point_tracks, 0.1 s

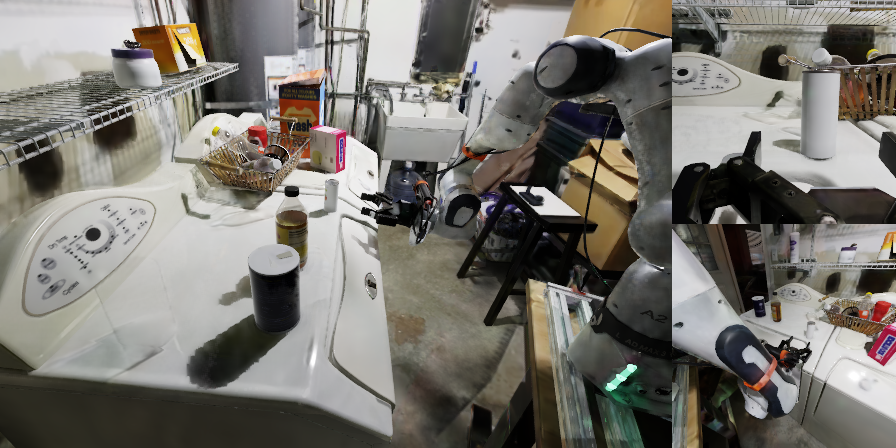R 71 -63 947, -97 -23 -9, 5 -52 85, 84. Camera 468, 5 -85 -52
0: (399.6, 212.1, 0.957)
1: (360.7, 211.1, 0.903)
2: (360.1, 194.5, 0.991)

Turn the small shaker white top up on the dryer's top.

0: (398.6, 210.8, 0.962)
1: (359.4, 208.9, 0.909)
2: (359.9, 192.8, 0.998)
